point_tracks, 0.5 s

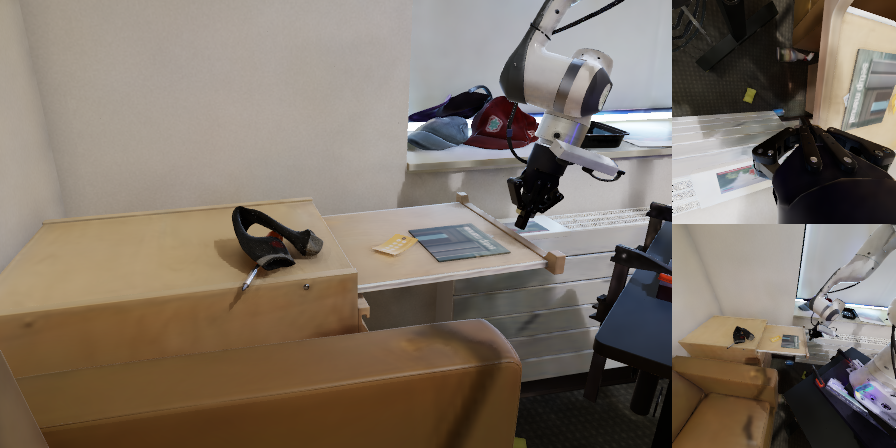R 387 -2 1047, -30 92 26, -93 -22 -30, 4. Camera 341, -1 -94 -35
0: (545.1, 168.3, 1.017)
1: (526.1, 224.1, 1.051)
2: (516.8, 221.5, 1.044)

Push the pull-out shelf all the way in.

0: (539.6, 173.6, 1.030)
1: (522.8, 229.1, 1.066)
2: (508.1, 224.8, 1.054)
